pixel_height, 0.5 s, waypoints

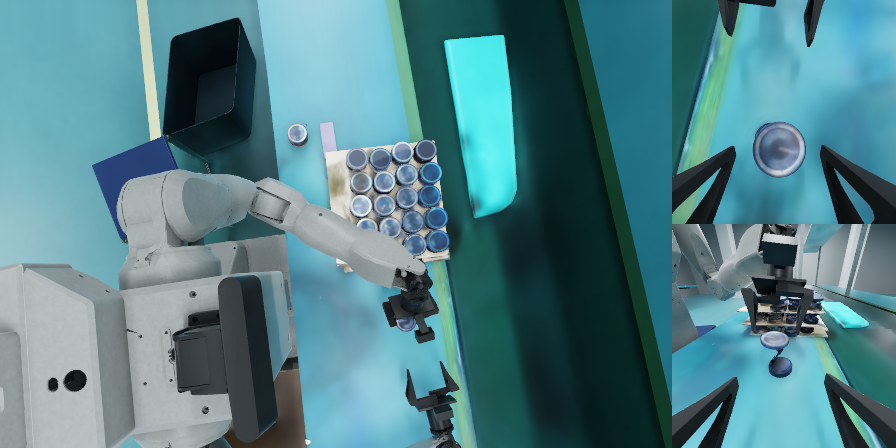R 240 1111 -272, -24 8 97, 97 1 24, 88. L 197 1111 -139, 5 83 -56, -97 -10 -23, 88. Camera 1216, 0 99 11, 100 0 0

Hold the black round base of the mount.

R425370105500500500501 L411314159481498495502
